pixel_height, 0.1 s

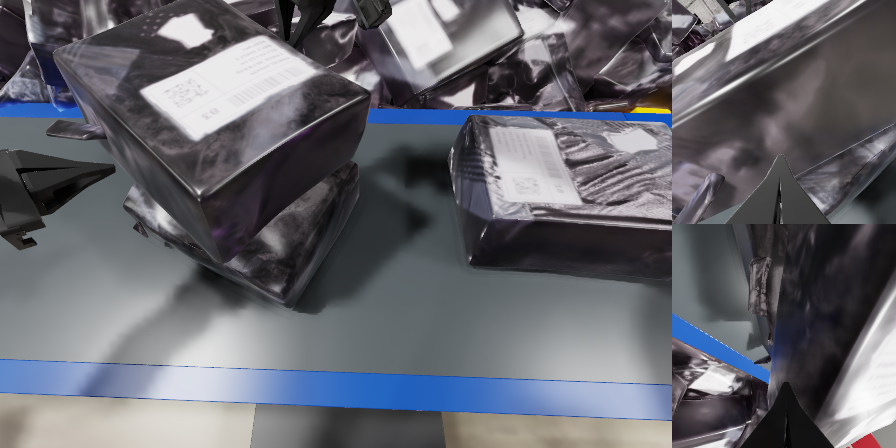R -65 217 397, -42 90 -13, -53 -35 -77, 0. L -260 252 215, 69 37 62, 44 46 -77, 0. Base. Camera 469, -1 87 50, 100 1 0

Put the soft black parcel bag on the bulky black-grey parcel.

R284046249499492501500 L113174215500495499500 B500500500
